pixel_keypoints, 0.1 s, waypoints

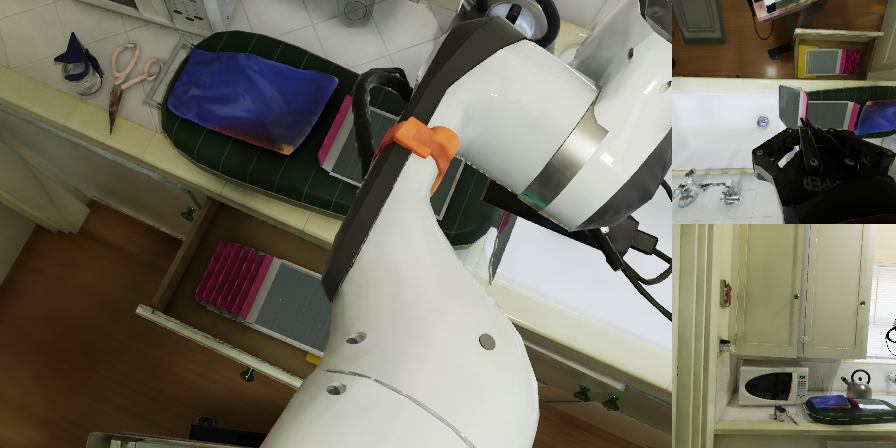R 215 -43 726, -4 28 96, -92 -39 8, 4. Camera 997, 0 -28 -96

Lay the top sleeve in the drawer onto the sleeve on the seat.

R674321583656390571641383571
